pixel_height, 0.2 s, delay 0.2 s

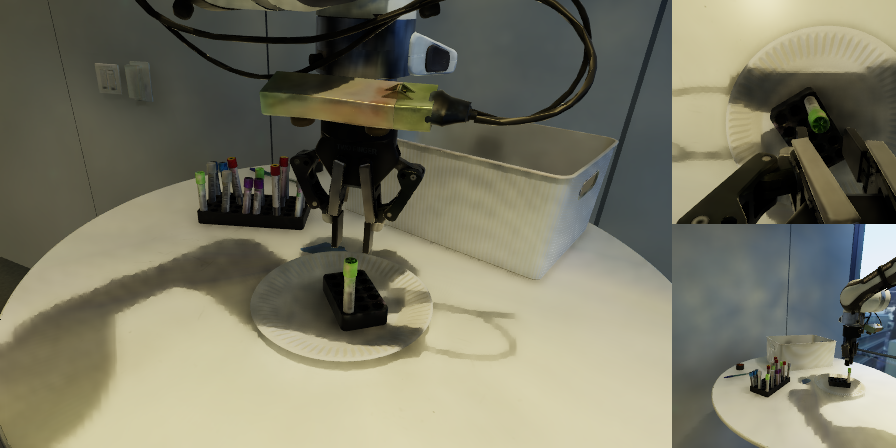R 24 228 438, -1 100 0, -96 -1 29, 30. Camera 346, 1 44 90, 100 -3 0

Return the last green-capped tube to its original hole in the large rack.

R352243115500501498499
